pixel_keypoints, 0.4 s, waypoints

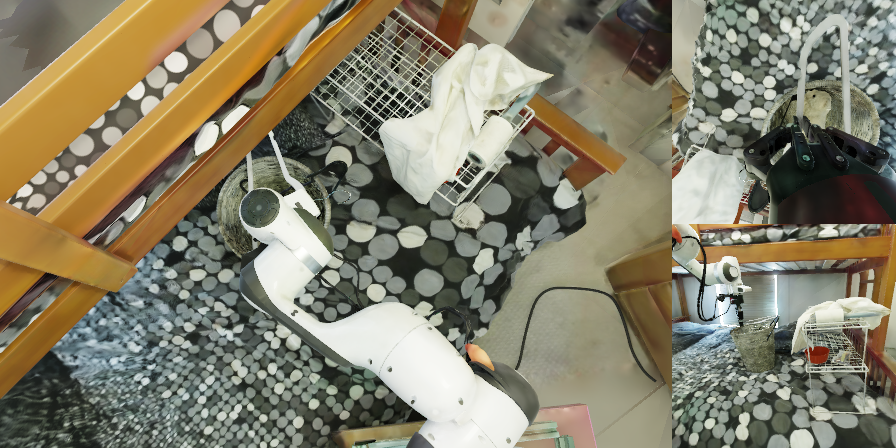R -109 37 1140, 5 19 98, -98 -17 9, 14. Camera 1411, 0 -25 -97

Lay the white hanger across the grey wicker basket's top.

R450510523461524521453522520
